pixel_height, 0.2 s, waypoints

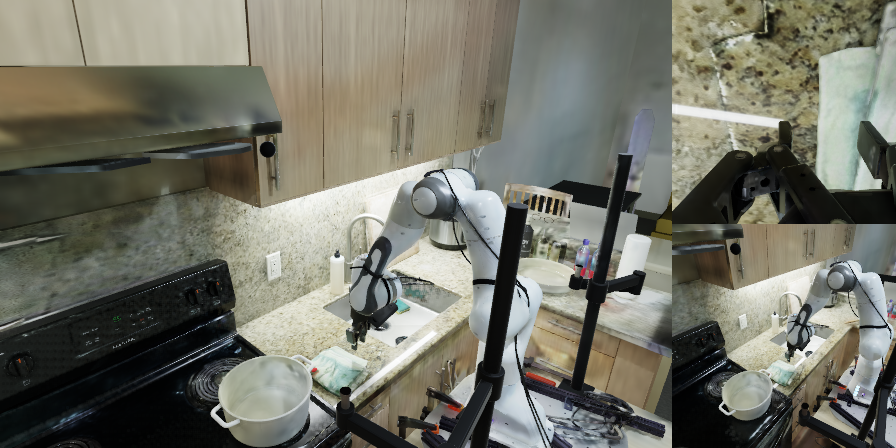R 79 919 1229, -4 100 3, -58 0 -81, 49. Camera 977, 0 36 93, 100 0 0

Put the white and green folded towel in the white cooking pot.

R357352018501500500499
